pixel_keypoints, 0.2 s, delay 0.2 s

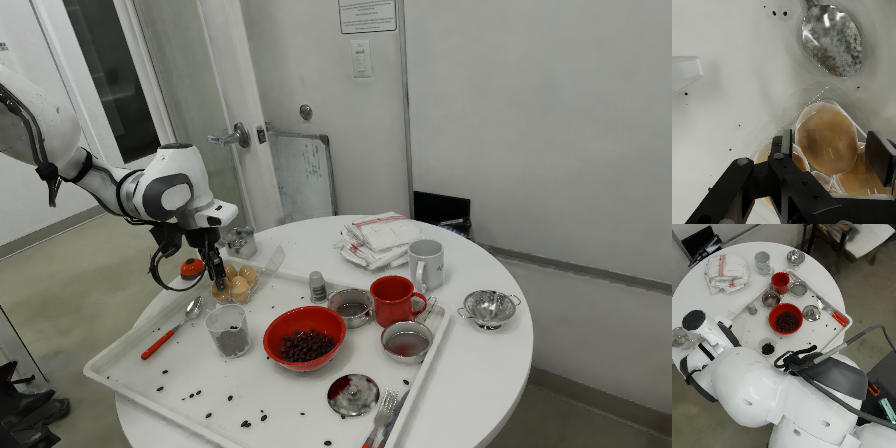R -285 139 1019, 13 88 45, -53 -33 78, 54. Camera 620, -13 -88 -46

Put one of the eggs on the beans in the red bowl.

R372525506390599504380577509
